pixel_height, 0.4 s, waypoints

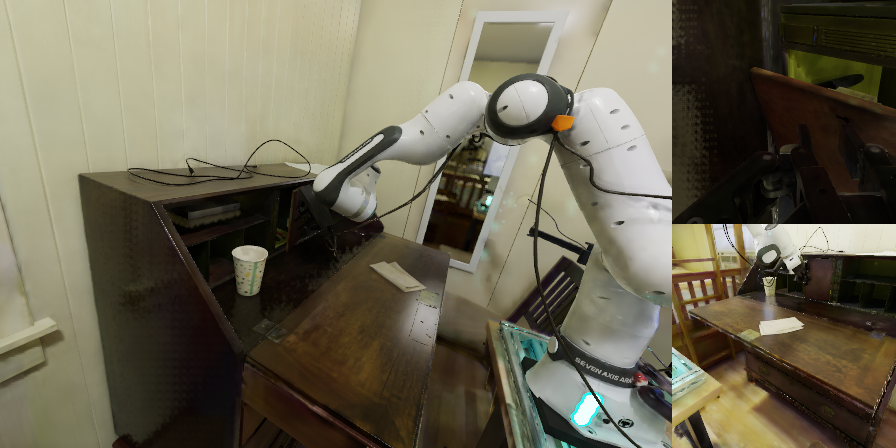R -78 320 884, -56 73 39, -65 -68 34, 26. Camera 427, 5 32 95, 99 -16 0

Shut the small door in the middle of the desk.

R292222104500499501501
